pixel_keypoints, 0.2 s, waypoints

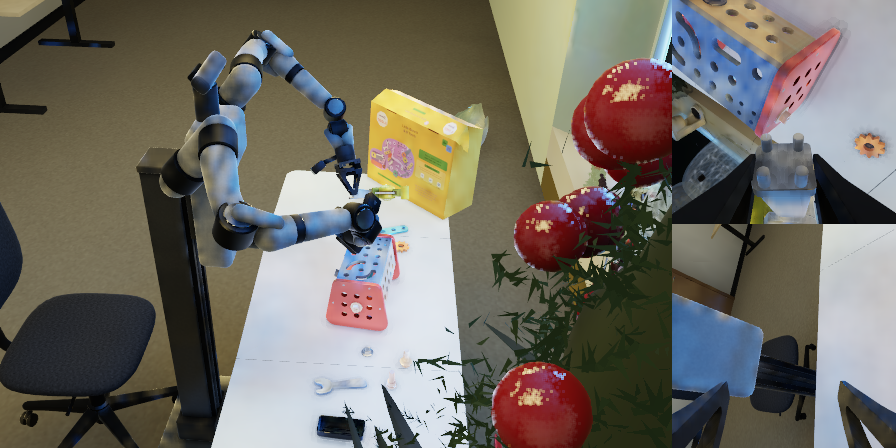R -6 9 1782, -51 -12 85, 66 59 47, 68. L 51 -97 2064, 21 97 6, -14 -3 99, 35. Camera 1342, 0 -83 -56

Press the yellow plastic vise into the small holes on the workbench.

R525515513491472502507499508 L500376467507439449507436465
